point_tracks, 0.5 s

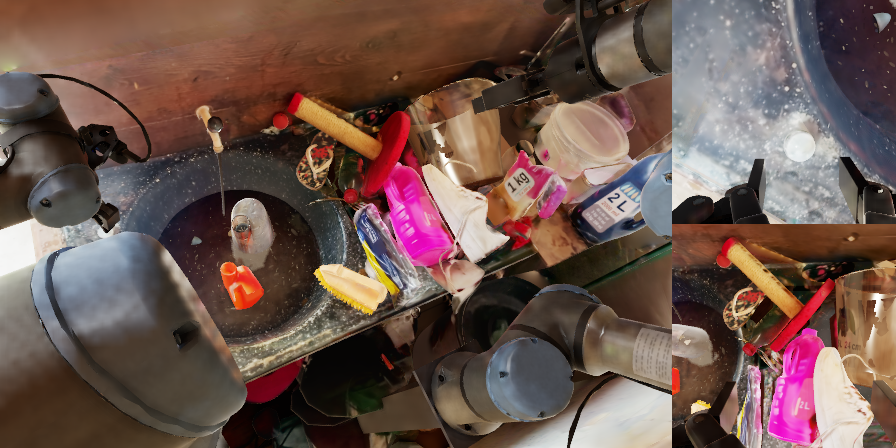R 241 -182 599, -38 1 92, 88 -29 37, 88. L -452 -9 758, -20 48 86, 85 52 -9, 50. Camera 794, 20 -47 -86
0: (571.8, 72.7, 0.488)
1: (469.9, 108.4, 0.579)
2: (522.8, 95.5, 0.619)
10: (73.2, 183.3, 0.655)
11: (111.3, 228.7, 0.755)
12: (81.6, 209.5, 0.761)

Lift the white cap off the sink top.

10: (79.1, 191.4, 0.676)
11: (115.4, 234.4, 0.776)
12: (86.6, 215.8, 0.783)
